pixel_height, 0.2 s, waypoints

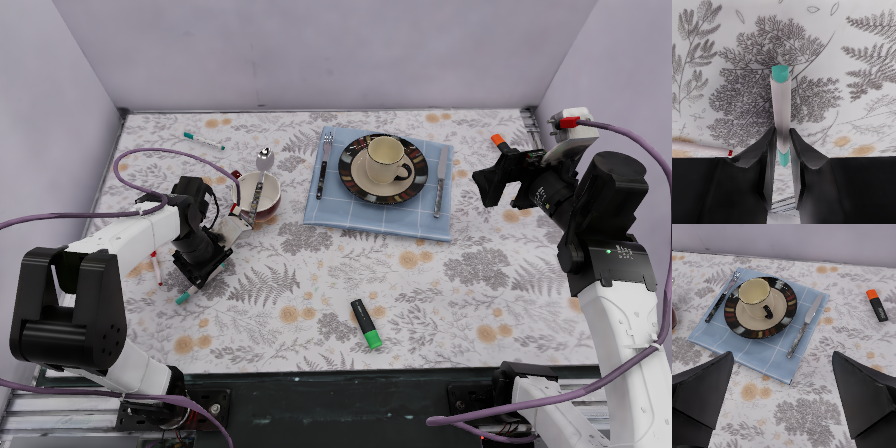R 287 541 434, -28 25 93, 96 10 26, 91. L -278 804 344, 5 100 5, 72 -1 -69, 12. Camera 831, 1 86 52, 100 -1 0

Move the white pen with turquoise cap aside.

R504169289 L200281018501499500488
